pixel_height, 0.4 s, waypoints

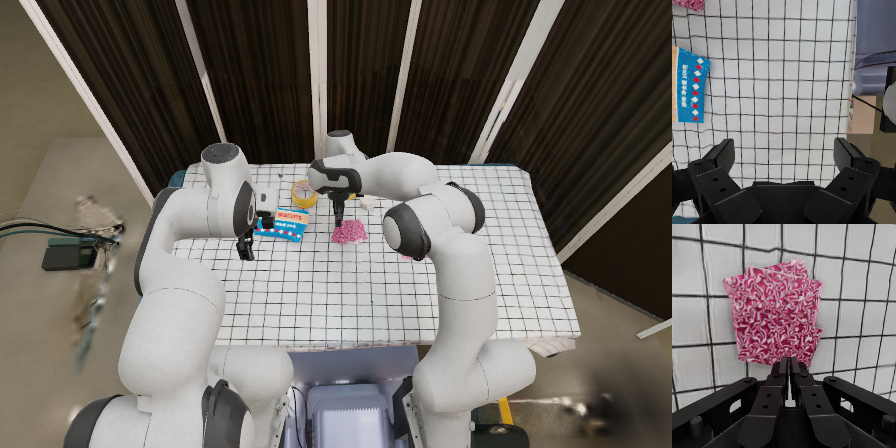R 27 1143 747, 1 95 -32, 4 -32 -95, 3. L -201 884 512, 2 100 -1, 2 -1 -100, 85. Camera 1202, 1 84 54, 100 -2 0

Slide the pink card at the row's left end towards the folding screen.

R338223050502499500497
